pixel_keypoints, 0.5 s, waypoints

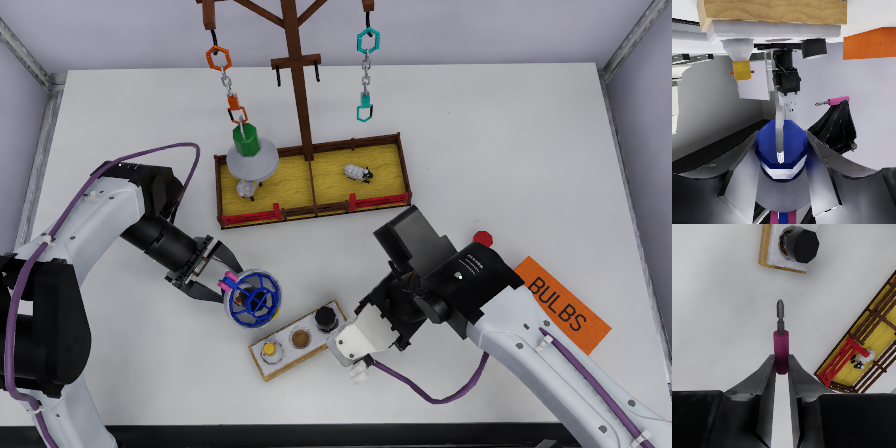R 74 106 757, -40 33 85, -64 -77 0, 11. L -146 103 794, 72 59 38, 53 -81 26, 36. Camera 899, -2 -37 -93

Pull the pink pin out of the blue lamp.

R633625582602670569594653576 L338534500407593494400610506
